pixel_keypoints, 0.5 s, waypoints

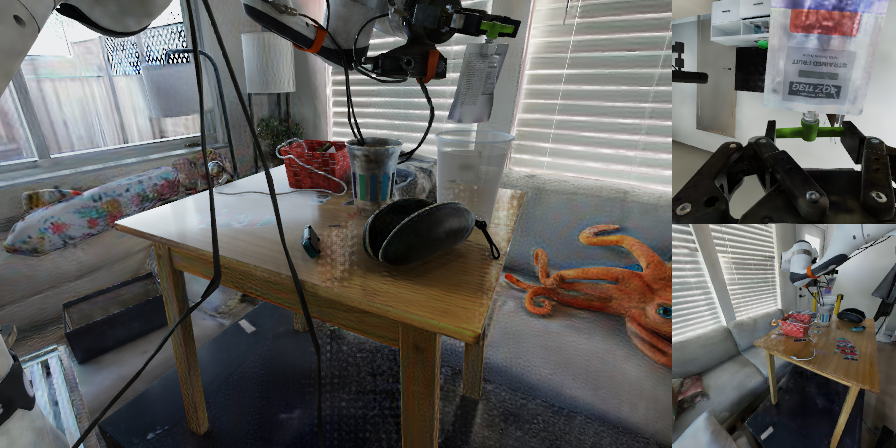R 214 -266 488, 37 53 -76, 92 -10 37, 62. Camera 230, -2 -92 -38

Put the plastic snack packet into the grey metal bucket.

R601251537639273560662275528
